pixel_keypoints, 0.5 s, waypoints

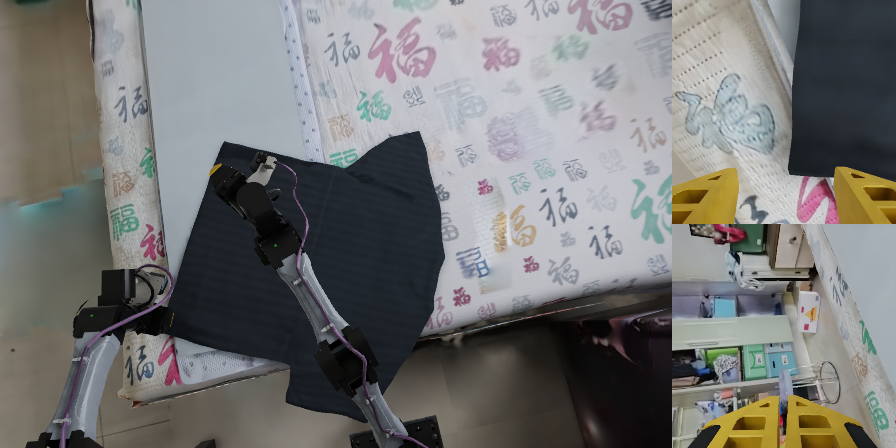R -254 -113 1000, -68 -62 39, 20 34 92, 0. L -428 213 1100, 3 13 99, 98 20 -5, 44. Camera 1200, 1 -22 -98

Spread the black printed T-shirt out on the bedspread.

R416472500379417497385425503 L309633546341628542318622541
